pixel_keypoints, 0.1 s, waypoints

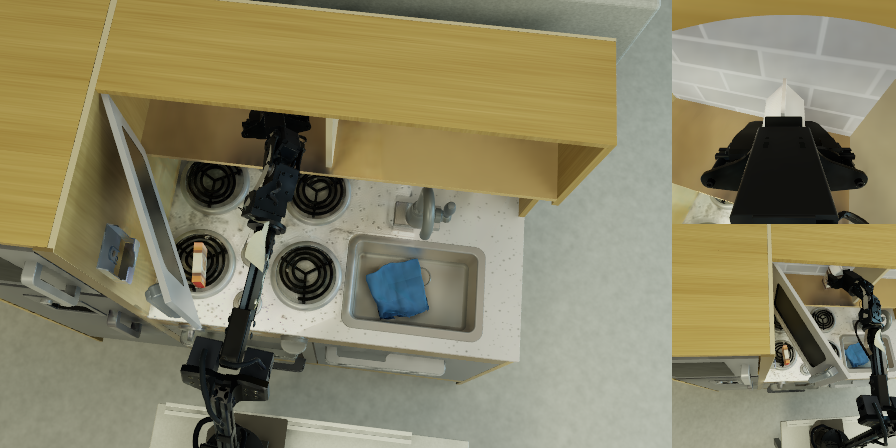R -94 -171 1031, -13 -66 74, 99 -13 5, 39. Camera 1249, 0 -30 -95

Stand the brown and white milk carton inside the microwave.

R446404515434338515447336513
